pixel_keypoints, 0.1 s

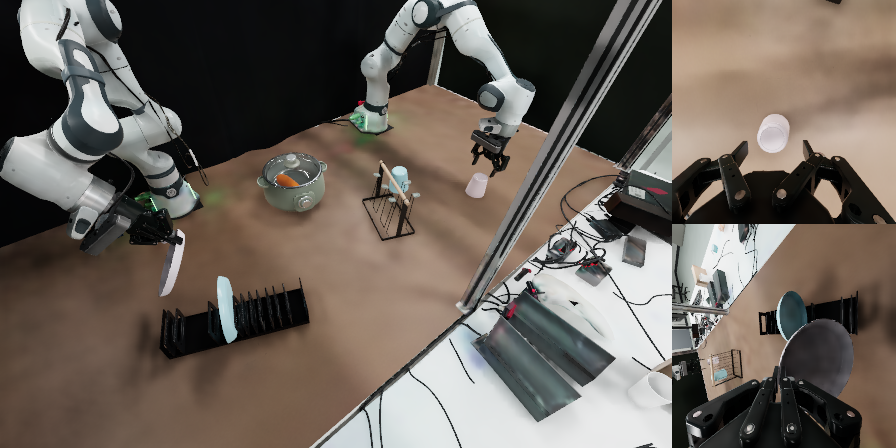R -406 43 827, 55 49 68, -80 53 27, 5. L 596 -217 1331, -10 71 69, -53 -63 57, 87. Camera 913, 0 -70 -72

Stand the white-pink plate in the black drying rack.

R288515453344537456340544456 L659382498636411498657432496
